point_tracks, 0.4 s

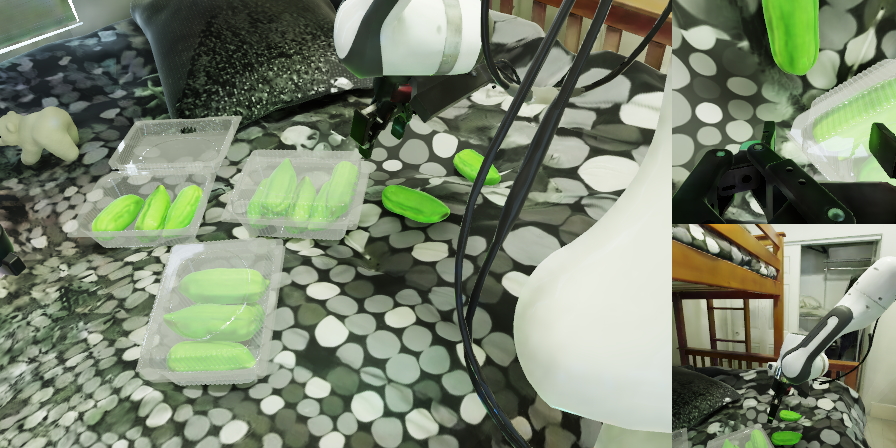R 72 -128 1008, -14 62 77, -72 47 -51, 71. Camera 724, -10 -74 -67
0: (397.4, 84.1, 0.916)
1: (399.8, 132.3, 1.032)
2: (361.1, 155.4, 0.985)

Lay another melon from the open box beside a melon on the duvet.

0: (317.7, 71.9, 0.964)
1: (331.9, 124.1, 1.074)
2: (283.2, 134.6, 1.040)
